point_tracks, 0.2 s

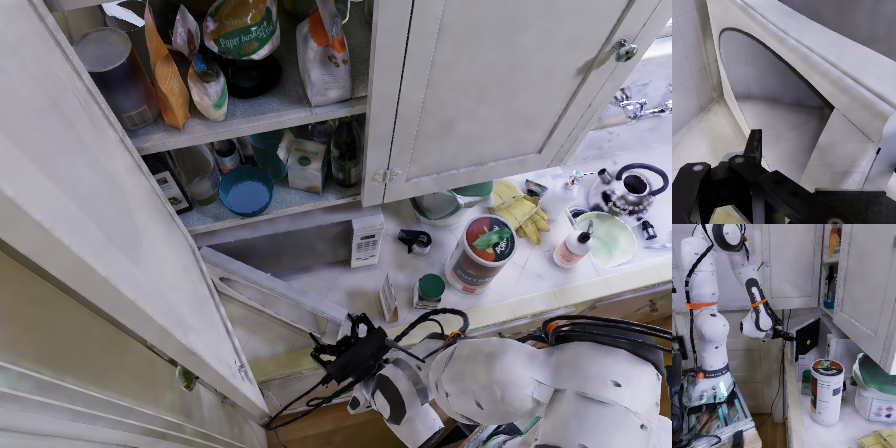R -21 224 1140, -58 -50 65, 79 -55 28, 84. Camera 1314, 0 -45 -89
0: (358.4, 357.6, 1.062)
1: (308.3, 336.1, 1.126)
2: (344.6, 308.7, 1.155)

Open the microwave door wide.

0: (349.5, 375.5, 1.040)
1: (296.9, 354.4, 1.098)
2: (332.7, 323.9, 1.129)
